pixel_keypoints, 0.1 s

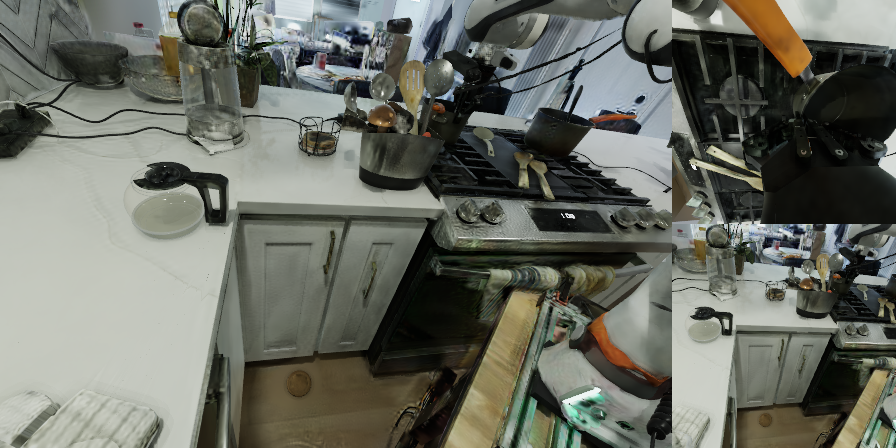R 390 -337 910, -17 71 68, -17 -70 69, 4. Camera 379, 15 -76 -63

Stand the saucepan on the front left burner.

R648276482630337488626334480
